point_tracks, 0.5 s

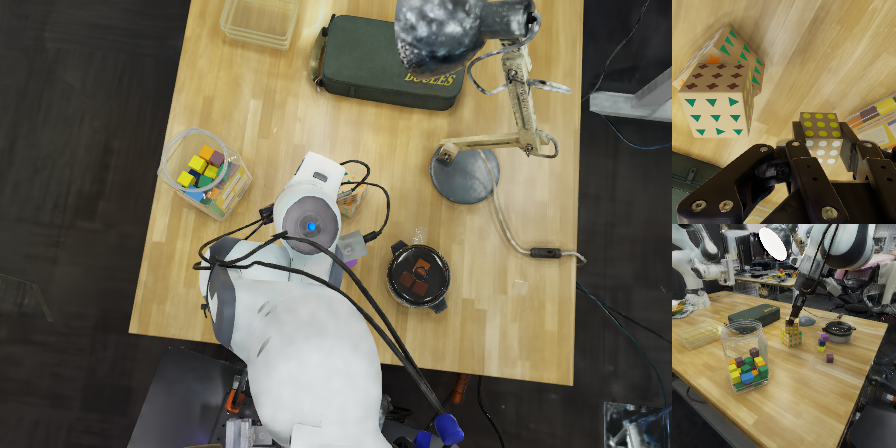R -72 -44 978, -12 -13 99, -94 33 -7, 30. Camera 1109, 0 -20 -98
0: (300.2, 206.4, 0.859)
1: (309.8, 196.0, 0.979)
2: (284.3, 204.7, 0.976)

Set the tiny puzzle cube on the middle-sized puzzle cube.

0: (352.2, 184.7, 0.850)
1: (347.1, 179.4, 0.968)
2: (336.9, 183.2, 0.967)
